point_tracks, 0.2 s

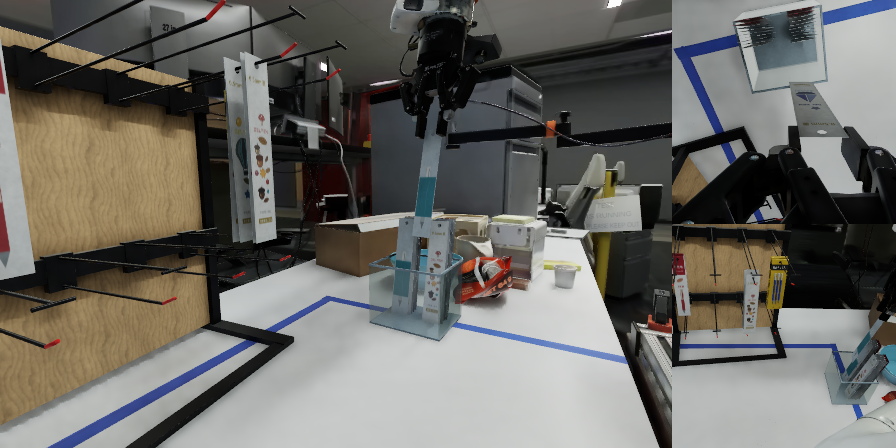R 160 -158 568, -12 99 0, 68 9 -73, 33. Camera 267, -2 -99 -13
0: (439.9, 58.6, 0.568)
1: (417.6, 131.5, 0.588)
2: (445.5, 127.9, 0.549)

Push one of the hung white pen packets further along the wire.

0: (439.1, 36.0, 0.516)
1: (425.0, 116.9, 0.532)
2: (434.5, 114.6, 0.515)
